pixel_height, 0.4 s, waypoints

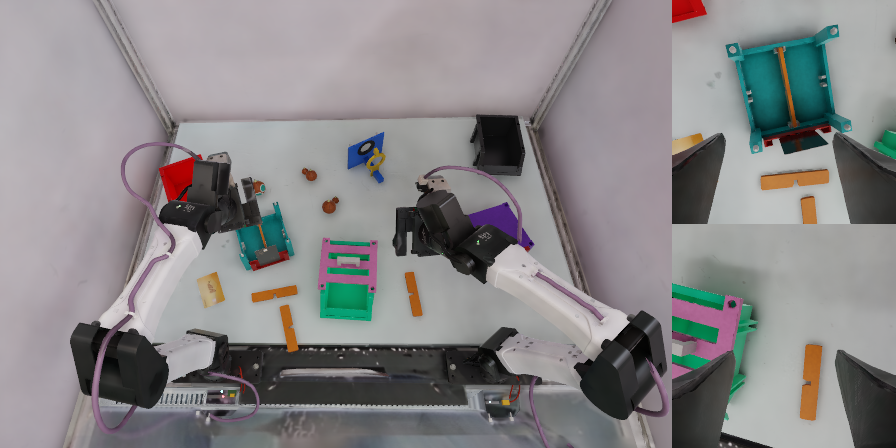R 148 801 419, -26 71 65, 97 19 18, 74. L -242 786 470, 0 77 64, 98 -12 15, 78. Camera 968, -2 87 50, 100 3 0

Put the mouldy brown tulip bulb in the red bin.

R380242174503423484476 L249185128481532514489
